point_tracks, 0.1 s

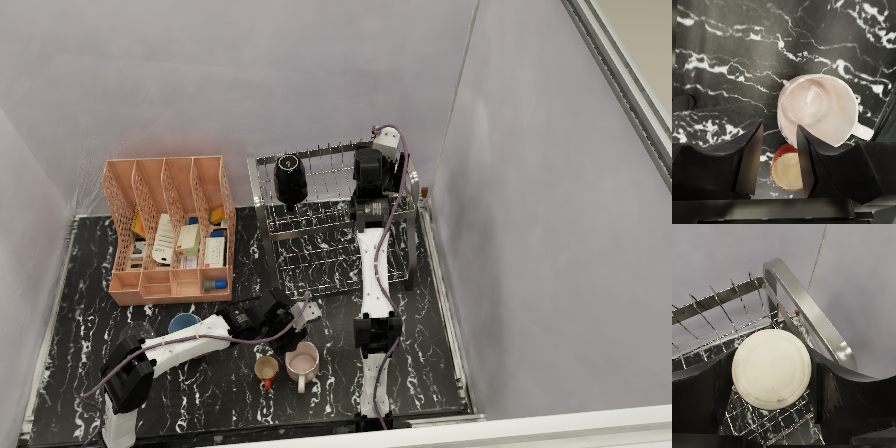R 118 -139 1313, 31 -58 75, 95 25 -19, 69. L -113 300 1386, 56 28 78, 39 74 -55, 33. Camera 1419, 0 -57 -82
0: (371.9, 193.5, 1.223)
1: (367.2, 162.7, 1.321)
2: (402.3, 171.1, 1.304)
10: (260.9, 335.1, 1.293)
11: (295.8, 349.6, 1.372)
12: (288.5, 331.8, 1.401)

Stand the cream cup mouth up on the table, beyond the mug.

0: (368.9, 189.1, 1.169)
1: (373.1, 151.1, 1.247)
2: (393.0, 157.1, 1.241)
10: (252.3, 328.1, 1.264)
11: (294.0, 339.7, 1.334)
12: (285.5, 322.6, 1.367)
